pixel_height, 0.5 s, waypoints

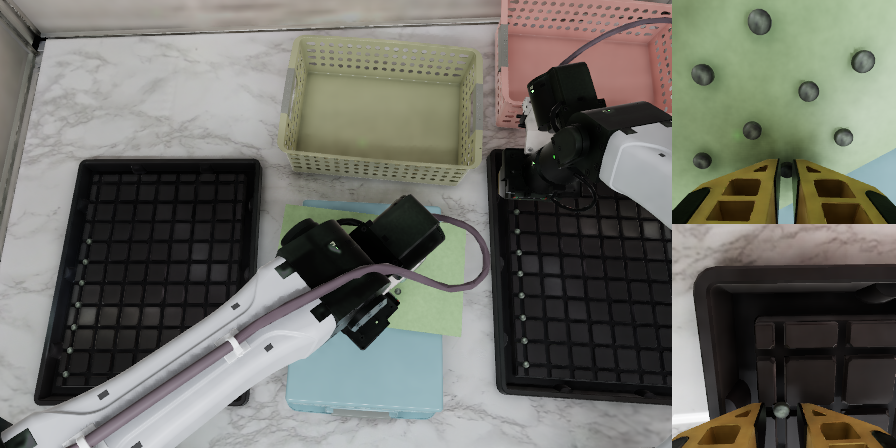R 270 661 279, 1 98 19, 100 0 -5, 18. L 15 594 93, 8 99 8, 70 0 -71, 7. Camera 694, -1 95 32, 100 1 0

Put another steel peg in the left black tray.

R527176085500487500501 L339294132500495500496
